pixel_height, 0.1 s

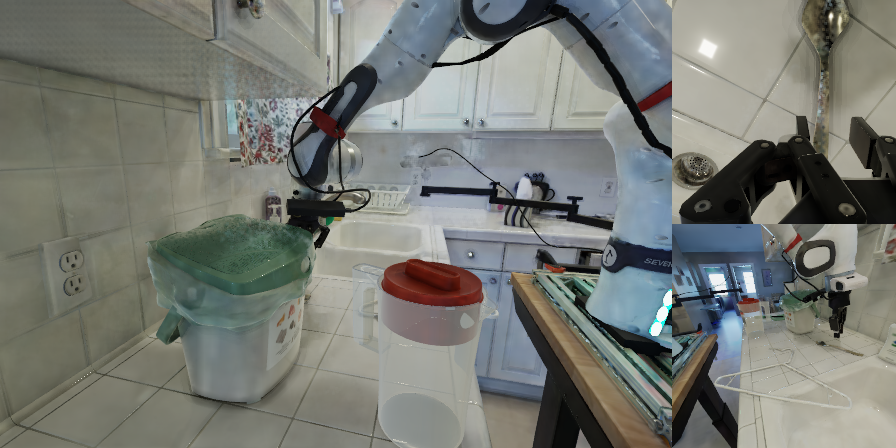R -90 283 828, -10 99 7, -96 -7 -27, 37. Camera 370, 0 22 97, 100 -1 0

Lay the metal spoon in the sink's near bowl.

R299258087500500502501
